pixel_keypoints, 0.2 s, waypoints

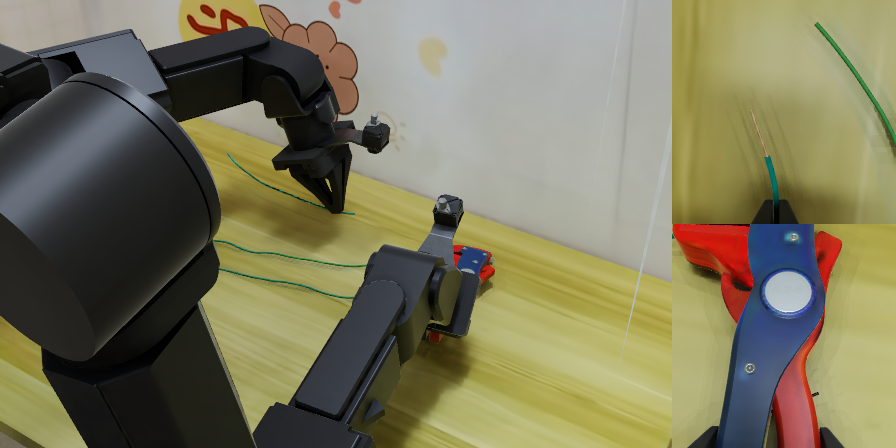R 120 94 1102, 30 24 92, 91 21 -35, 37. L -1 -25 1230, 30 86 42, -48 52 -71, 2. Camera 736, 0 -82 -57

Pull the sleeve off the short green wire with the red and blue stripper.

R541613478573638471589648480 L464351518486485518493475515
